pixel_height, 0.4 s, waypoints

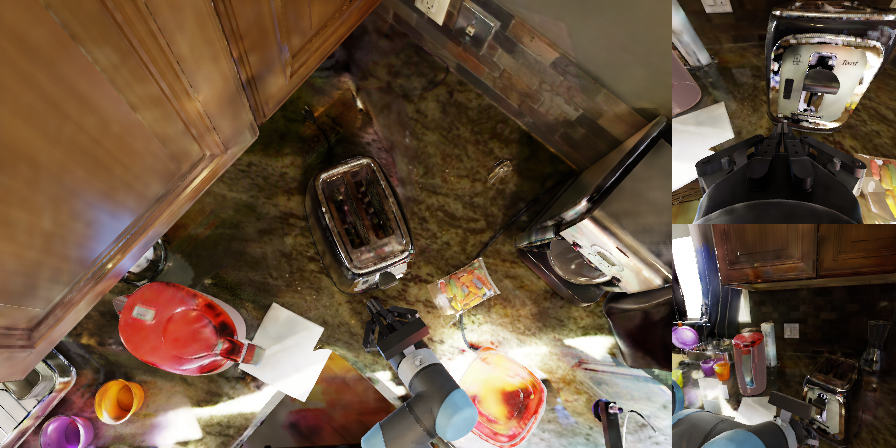R 78 1183 80, -42 62 67, 85 0 53, 1. Camera 1249, 0 98 21, 100 0 0

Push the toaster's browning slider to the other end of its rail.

R368298056500500500499
